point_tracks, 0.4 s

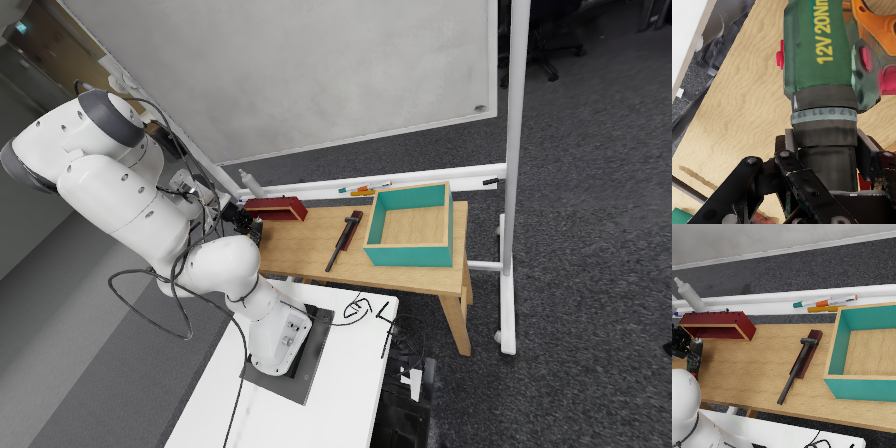R -314 28 1072, 68 55 48, -15 -54 83, 46. Camera 700, -41 -59 -69
0: (231.6, 214.0, 1.014)
1: (256.8, 235.9, 1.045)
2: (258.4, 226.6, 1.099)

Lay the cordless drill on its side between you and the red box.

0: (255.5, 212.7, 1.009)
1: (271.5, 236.3, 1.073)
2: (271.2, 232.5, 1.093)
